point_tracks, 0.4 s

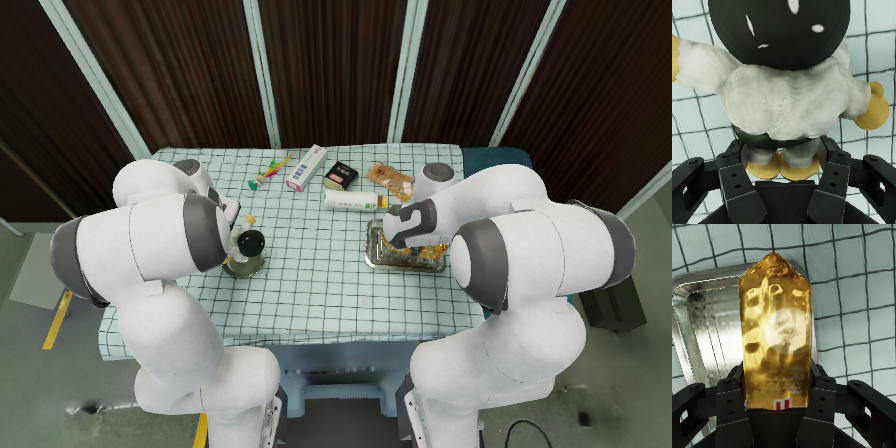R 228 58 1168, 1 53 85, -23 82 -52, 47. L -341 47 1189, 0 53 85, -20 83 -52, 58. Camera 1123, -1 -52 -85
0: (422.1, 221.8, 1.067)
1: (416.4, 234.4, 1.185)
2: (413.3, 254.0, 1.151)
10: (209.1, 217.8, 1.087)
11: (215.3, 251.4, 1.169)
12: (224.6, 229.0, 1.209)

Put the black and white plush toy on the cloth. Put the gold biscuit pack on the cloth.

0: (409.5, 229.1, 1.057)
1: (403.9, 246.6, 1.166)
2: (402.7, 254.7, 1.152)
10: (195.9, 221.9, 1.082)
11: (206.4, 249.3, 1.174)
12: (209.6, 237.9, 1.194)
